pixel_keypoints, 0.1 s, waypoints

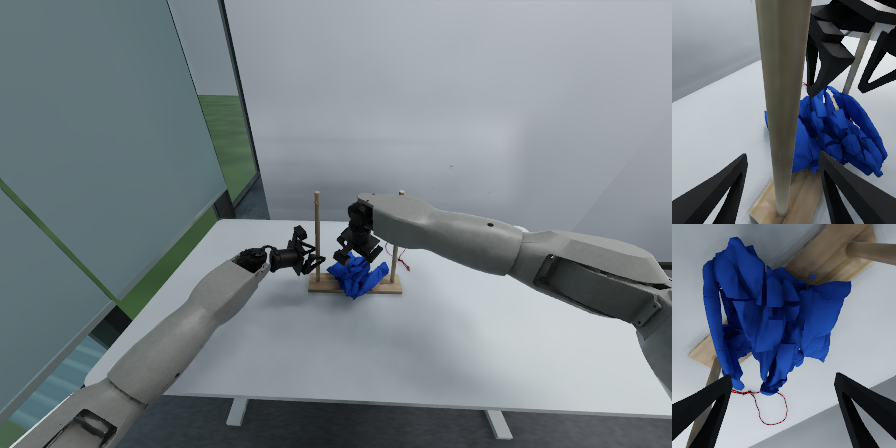R 74 103 719, 0 67 74, -76 -48 44, 88. L -62 102 725, 79 -2 62, 55 48 -68, 62. Base. Camera 654, 0 -81 -58

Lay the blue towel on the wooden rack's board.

R524505457536557456507528467 L439552472481560465467534485 B500500500
